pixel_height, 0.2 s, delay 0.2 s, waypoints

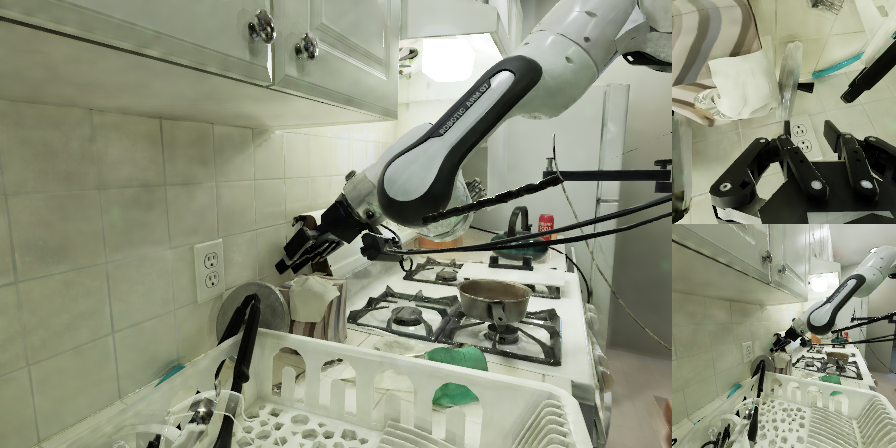R -85 183 666, -73 66 18, -43 -24 -87, 46. Camera 369, 0 16 99, 100 0 0

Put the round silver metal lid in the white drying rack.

R285264191501498502499
